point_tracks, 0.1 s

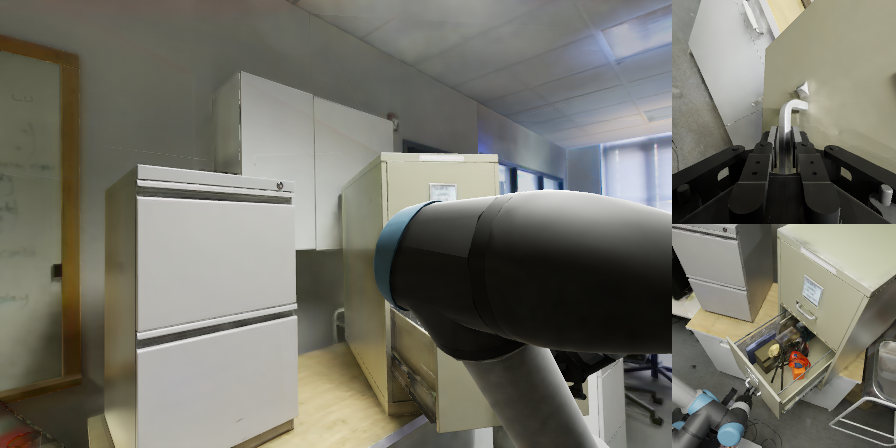R 384 321 656, -59 70 41, -14 -59 80, 12. Camera 539, -2 -100 3
0: (580.6, 351.6, 0.606)
1: (531.9, 391.2, 0.644)
2: (522.4, 375.8, 0.669)

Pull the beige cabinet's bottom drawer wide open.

0: (591.8, 355.1, 0.585)
1: (539.1, 393.0, 0.627)
2: (532.6, 382.6, 0.643)
